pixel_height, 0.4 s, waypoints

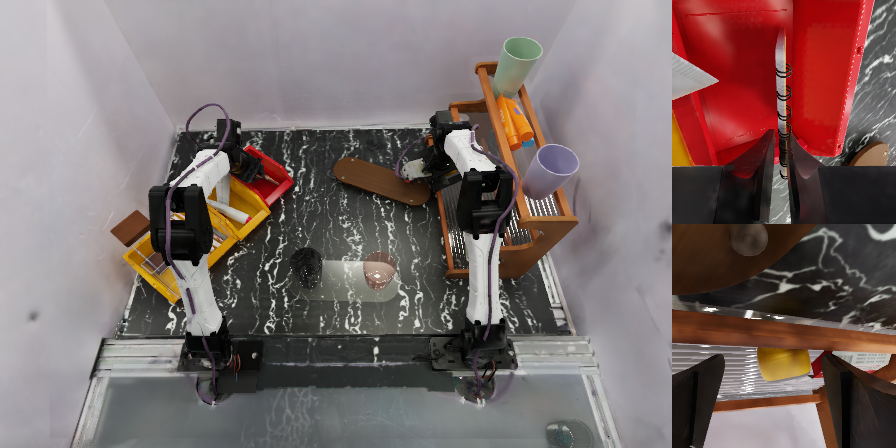R 317 919 718, 7 98 21, -39 -17 91, 79. L -250 870 684, 4 84 54, 55 -47 69, 5. Camera 947, -2 86 50, 100 2 0

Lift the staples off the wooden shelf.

R446172027499500500499 L259172079500500500525
